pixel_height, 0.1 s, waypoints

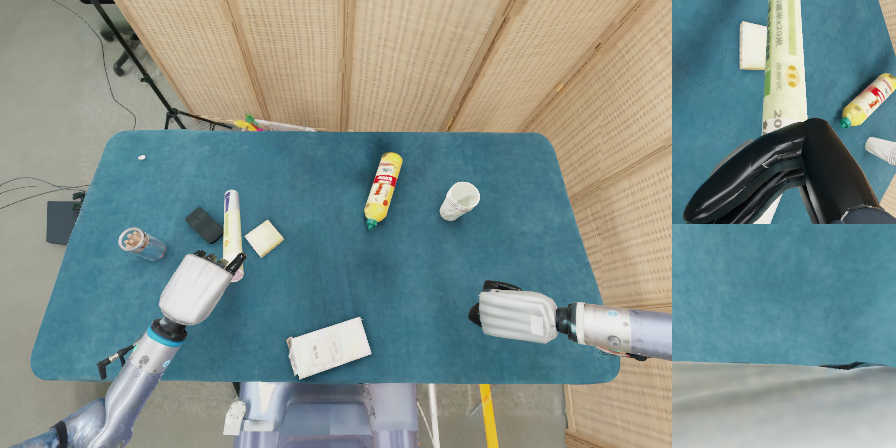R 310 573 63, 34 93 12, -93 35 -9, 47, tips -24 95 113, -40 133 131, -35 80 77, -48 80 63, -63 76 56. L -193 545 127, 37 82 43, 59 -57 58, 35, tips 13 97 109, 33 128 132, 34 76 83, 44 79 65, 61 78 58. Camera 754, 0 93 37, 100 0 0

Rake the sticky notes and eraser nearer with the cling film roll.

R496303182500499500505t501501499i500499500 L244272196503506506465t500500500i500499500m500500500
